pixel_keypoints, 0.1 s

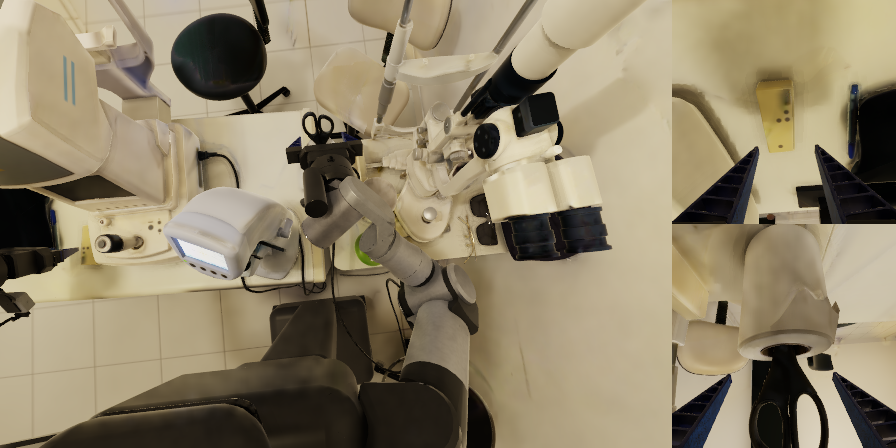R -35 -208 663, -12 -61 78, -99 12 -6, 102. L -689 67 689, -3 -8 100, -100 1 -2, 57. Camera 761, -1 -10 -99

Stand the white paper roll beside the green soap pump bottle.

R490404500512369500459376500 L174555500213540500247539500
